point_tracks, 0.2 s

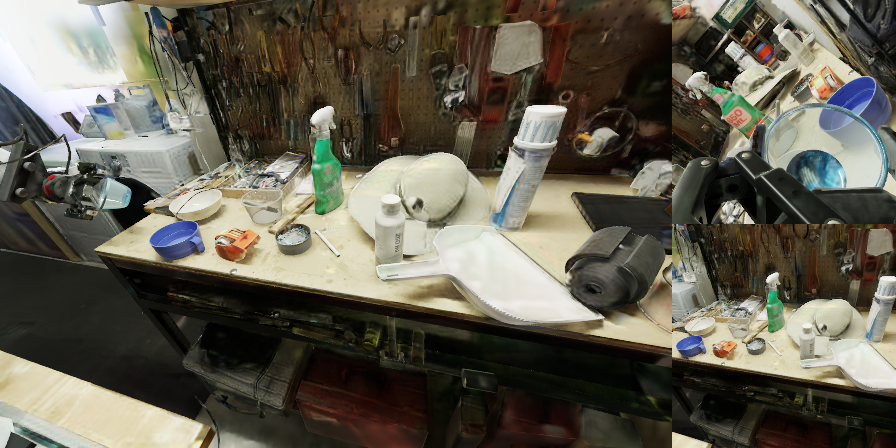R -566 -75 622, 97 11 -23, -14 98 -11, 80. Camera 378, -8 -82 -56
0: (71.6, 189.4, 0.651)
1: (111.4, 173.9, 0.628)
2: (101.7, 213.3, 0.617)

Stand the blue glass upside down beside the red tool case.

0: (75.0, 189.9, 0.660)
1: (104.1, 182.1, 0.617)
2: (113.3, 205.2, 0.643)
